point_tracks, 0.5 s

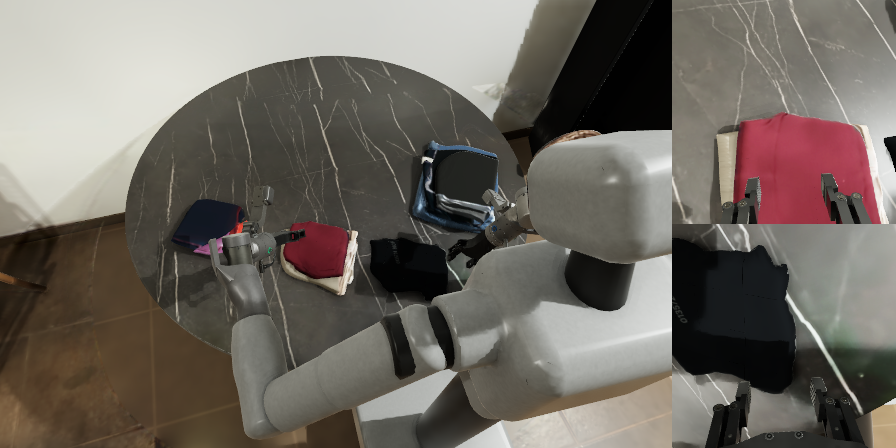R 319 93 1085, -34 49 80, 93 33 19, 50. L -115 24 1122, 35 -15 92, 93 -8 -37, 50. Camera 1038, 0 -57 -82
0: (490.3, 238.3, 0.988)
1: (448.7, 256.0, 1.078)
2: (472.4, 264.4, 1.091)
10: (269.8, 241.9, 1.012)
11: (304.2, 232.4, 1.110)
12: (280.8, 234.1, 1.135)

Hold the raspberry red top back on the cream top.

0: (491.0, 237.6, 0.986)
1: (448.9, 255.0, 1.075)
2: (472.9, 263.7, 1.089)
10: (269.3, 239.0, 1.006)
11: (304.2, 229.0, 1.103)
12: (280.3, 230.7, 1.129)
